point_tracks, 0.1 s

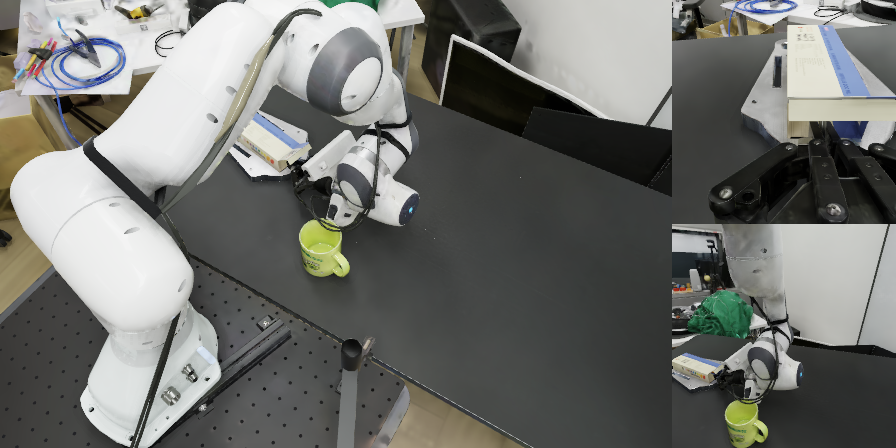R -100 -138 1261, -70 -33 63, 67 -61 43, 6. Camera 1010, 0 -56 -83
0: (329.1, 178.9, 1.186)
1: (289.3, 167.9, 1.256)
2: (297.0, 161.7, 1.267)

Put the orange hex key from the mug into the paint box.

0: (324.3, 173.9, 1.195)
1: (287.1, 161.7, 1.268)
2: (293.4, 157.0, 1.276)
